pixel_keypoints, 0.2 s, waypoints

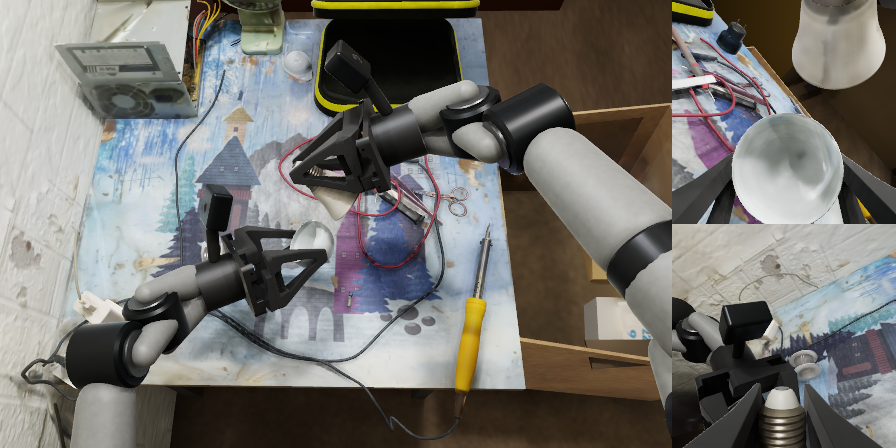R -37 -61 606, -92 29 27, 5 -58 81, 25. L -33 29 662, 90 -33 29, 40 34 -85, 56. Camera 711, -2 -41 -91

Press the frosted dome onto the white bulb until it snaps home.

R570364500466424517468411484 L382588505484547521476531469
